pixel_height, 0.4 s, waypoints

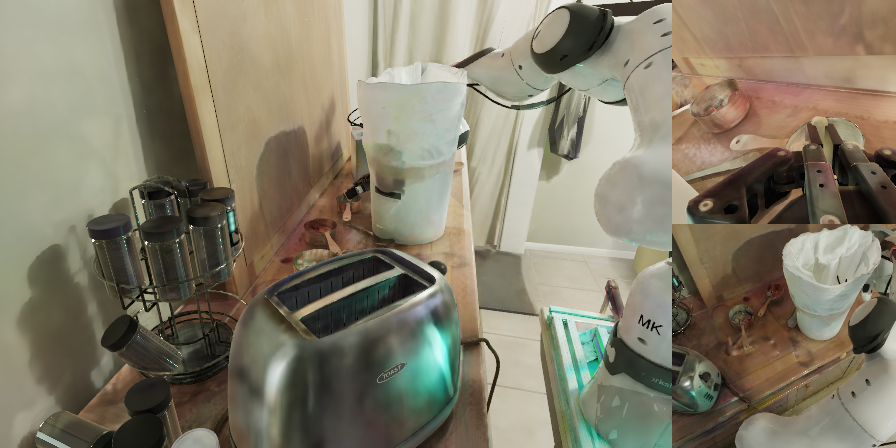R 26 385 982, -82 33 -47, -34 38 86, 8. Camera 426, -1 43 90, 100 2 0

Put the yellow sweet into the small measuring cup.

R350193043499500500494
